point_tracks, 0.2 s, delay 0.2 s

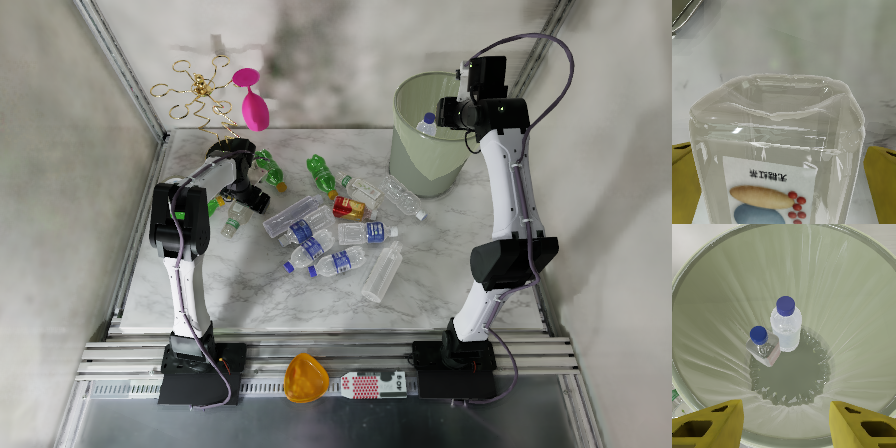R 276 -257 854, 1 -30 95, 100 3 0, 42. L -269 -63 1114, -7 33 94, 91 41 -8, 82. Camera 965, 1 -50 -87
0: (472.0, 114.6, 0.739)
1: (441.2, 113.2, 0.854)
2: (467.7, 114.1, 0.853)
10: (240.3, 186.2, 1.001)
11: (262.4, 209.9, 1.110)
12: (232.5, 196.4, 1.118)

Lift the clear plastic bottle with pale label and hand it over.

0: (467.4, 117.9, 0.735)
1: (432.4, 110.4, 0.844)
2: (467.9, 112.0, 0.846)
10: (240.3, 186.2, 1.001)
11: (255.3, 206.6, 1.112)
12: (239.6, 199.6, 1.116)
